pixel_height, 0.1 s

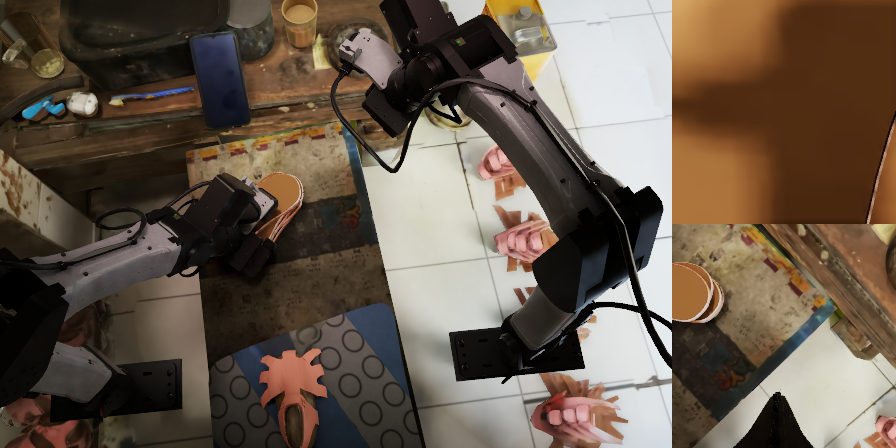R 44 710 405, -40 89 21, 55 5 83, 0. L -169 918 271, 22 93 28, 79 0 -61, 88. Camera 933, -1 95 31, 100 2 0

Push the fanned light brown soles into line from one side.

R373110223500500500500 L248237014500500500492
